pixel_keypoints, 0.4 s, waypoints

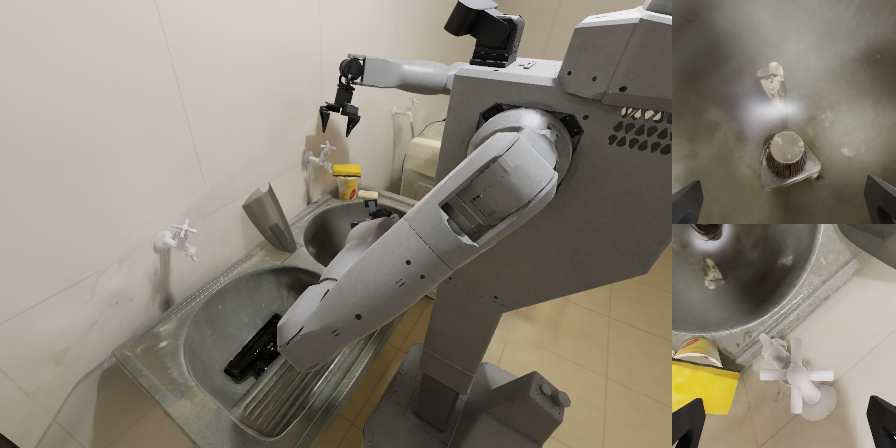R 0 -332 1178, -23 89 39, -92 -6 -39, 89. L 114 33 1152, -11 18 98, 99 -10 13, 89. Camera 753, 0 -81 -58

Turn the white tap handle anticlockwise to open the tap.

R510309496517365498486356494 L540505500546512499518516501
